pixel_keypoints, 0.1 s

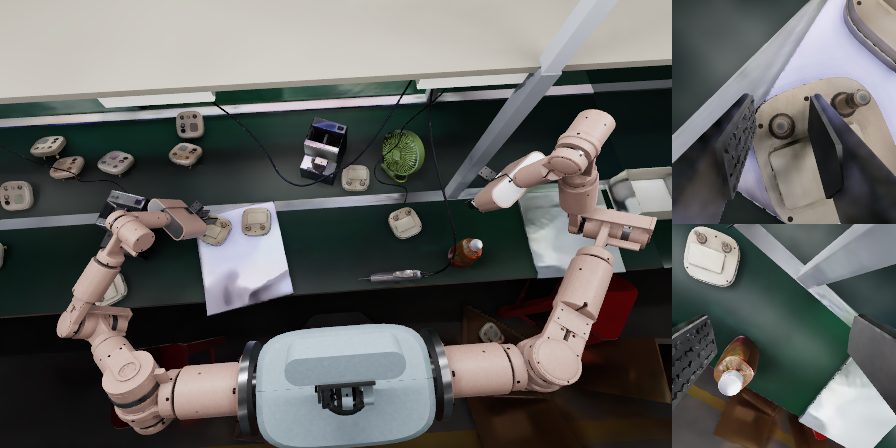R 392 -81 914, -3 8 100, 74 -67 7, 82. L -423 -23 1144, 34 -5 94, 74 63 -23, 32. Camera 1125, 0 -34 -94

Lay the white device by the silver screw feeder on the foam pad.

R669442500 L343493484376496486368484485
